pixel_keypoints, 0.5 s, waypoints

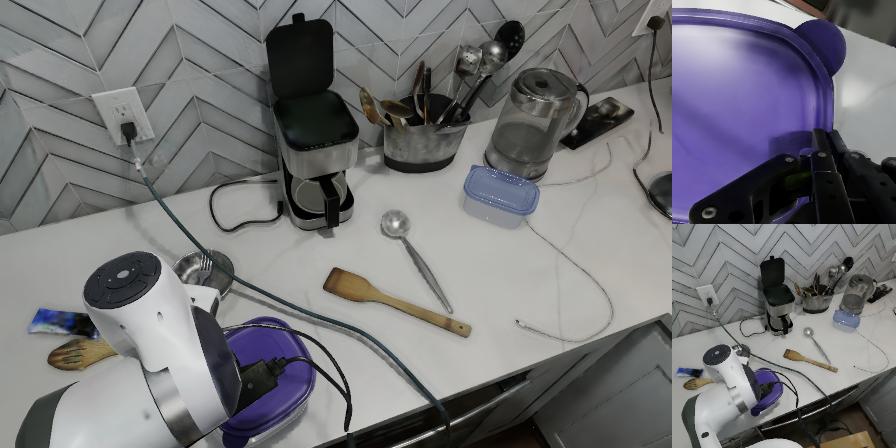R -191 265 672, 0 63 77, -81 46 -37, 5. Camera 801, 1 -62 -78

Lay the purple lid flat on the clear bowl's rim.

R350730534374769527361780529
